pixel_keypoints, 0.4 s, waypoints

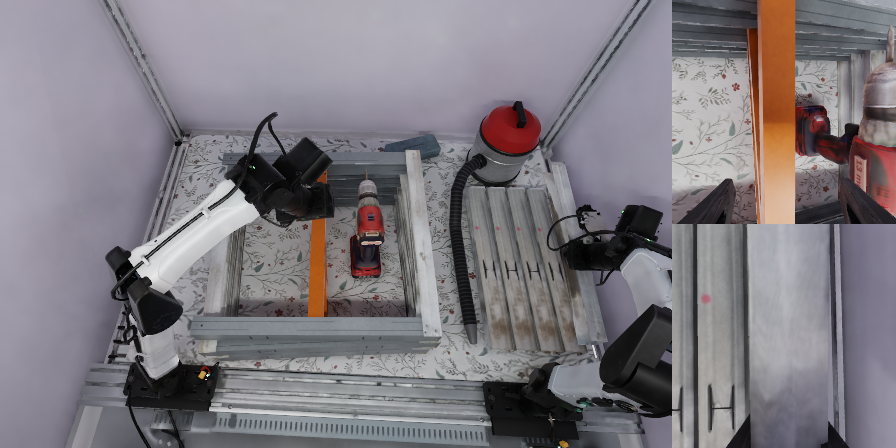R 565 72 926, 6 6 100, 100 1 -6, 34. L -46 -31 831, 27 13 96, 96 -13 -25, 70. Camera 955, -1 -49 -87

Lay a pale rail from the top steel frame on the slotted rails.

R762556518724556514737556517 L460467501497483506459488499
